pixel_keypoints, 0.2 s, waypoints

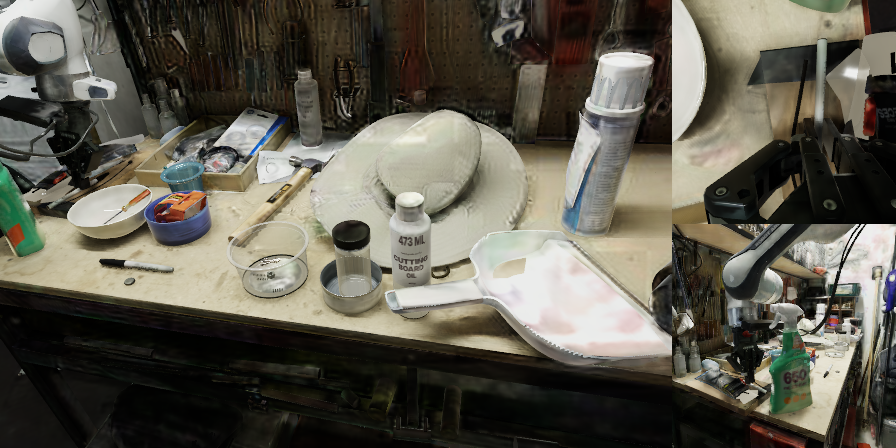R -515 -85 936, -8 89 44, -90 -26 36, 14. Camera 449, -8 -83 -56

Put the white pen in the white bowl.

R238356505255445506242438508
